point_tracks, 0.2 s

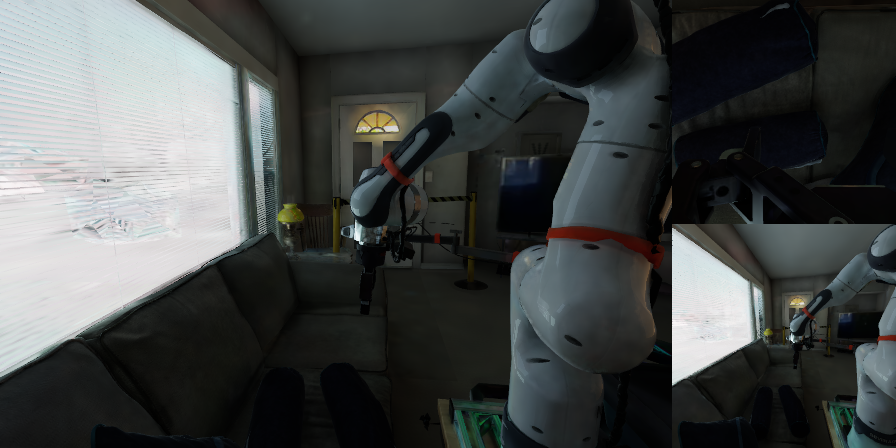R 76 211 819, -6 99 11, -17 10 -98, 88. Camera 991, -3 -99 -16
0: (369.7, 261.1, 0.805)
1: (367.9, 300.8, 0.872)
2: (364.4, 316.0, 0.766)

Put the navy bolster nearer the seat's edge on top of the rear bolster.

0: (369.0, 268.8, 0.838)
1: (366.7, 306.3, 0.905)
2: (365.3, 322.1, 0.799)
